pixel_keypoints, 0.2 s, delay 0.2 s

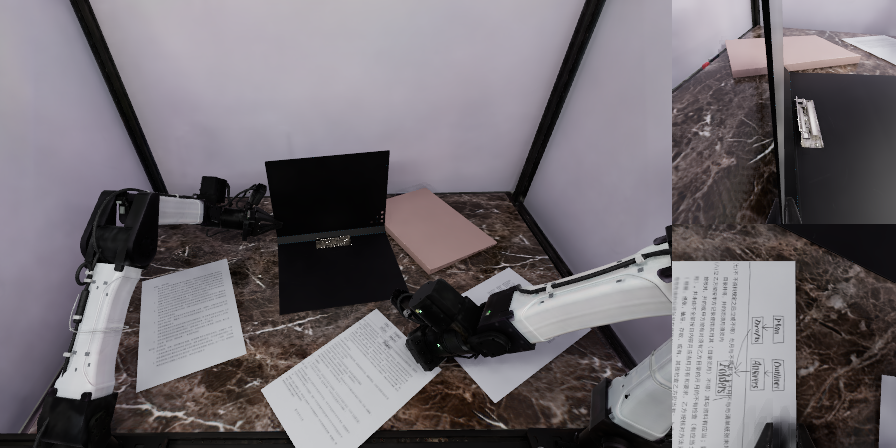R 158 245 704, -31 38 87, 79 -40 46, 14. L -159 0 934, 96 11 26, 15 59 -80, 1. Camera 657, -2 -77 -64

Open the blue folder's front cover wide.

R612670499575683504581676495 L401488507447496519446492510
